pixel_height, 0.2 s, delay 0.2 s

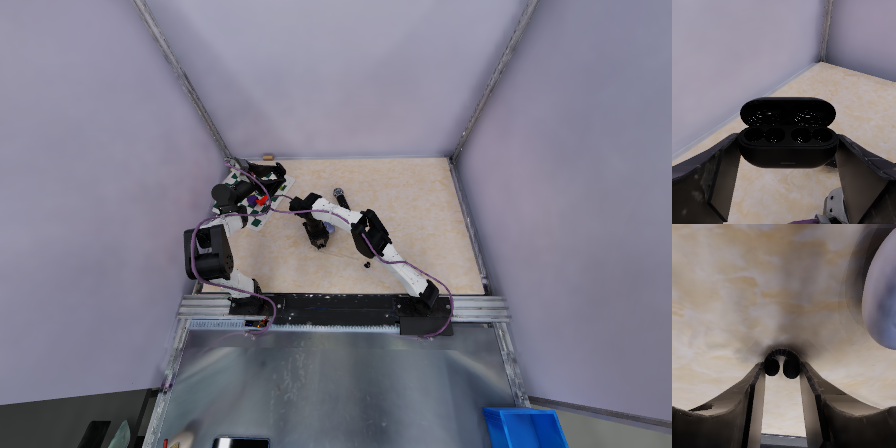R -103 956 442, 1 100 -2, 93 0 37, 26. L -239 675 593, 79 -21 57, 58 -2 -81, 69. Camera 974, -3 87 49, 100 4 0

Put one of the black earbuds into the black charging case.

R326238078502528498495 L279176293500501499459
